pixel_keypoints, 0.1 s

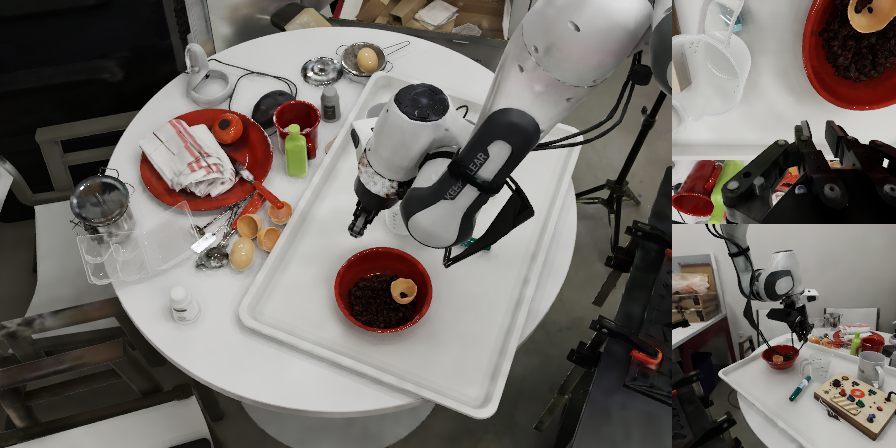R 38 3 1257, -21 48 85, -41 75 -52, 19. Camera 1148, -1 -57 -82

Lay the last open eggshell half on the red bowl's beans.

R514432530505476527495497530
